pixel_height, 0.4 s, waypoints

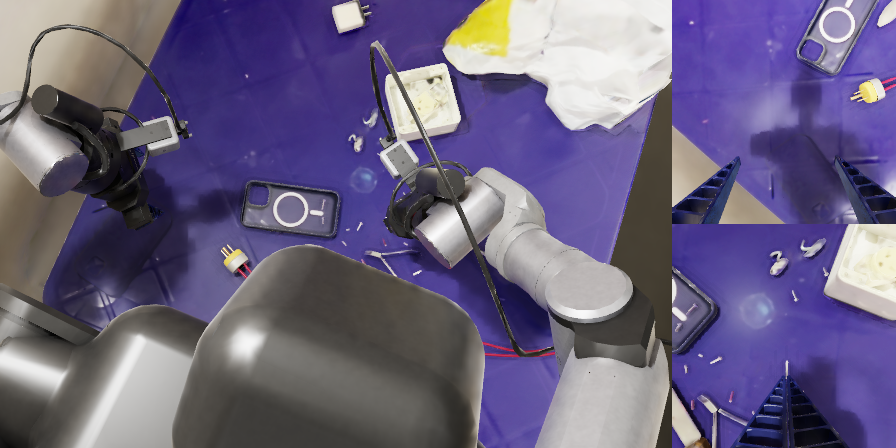R 115 1244 354, -21 90 37, 82 -4 57, 4. L -273 1171 362, 31 94 13, 37 1 -93, 95. Camera 1284, 0 97 25, 100 0 0

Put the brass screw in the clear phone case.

R351214048510521518498 L150182113500500500501
